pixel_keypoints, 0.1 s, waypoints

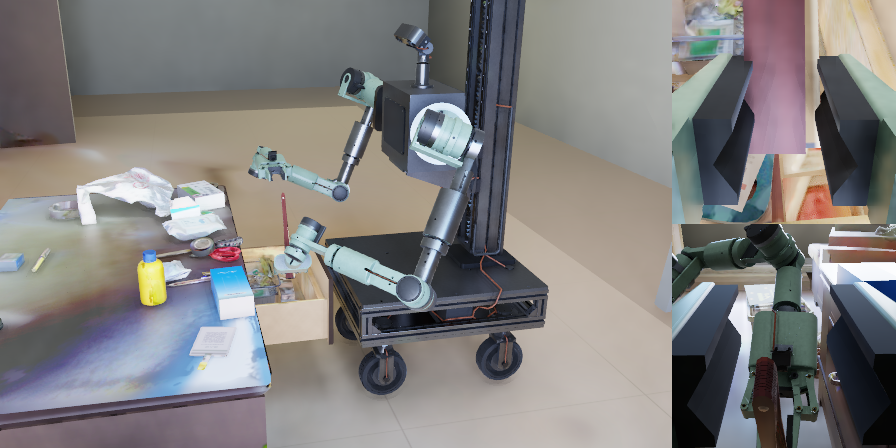R -181 -147 2097, 21 33 -92, -98 8 -20, 30. L -135 134 2001, -10 18 98, 99 -6 12, 21. Base. Head 0 52. Camera 1241, 0 -94 -34

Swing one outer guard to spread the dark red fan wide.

R440415463455429462436432461 L461582490459560489449562488 B500500500 E500499
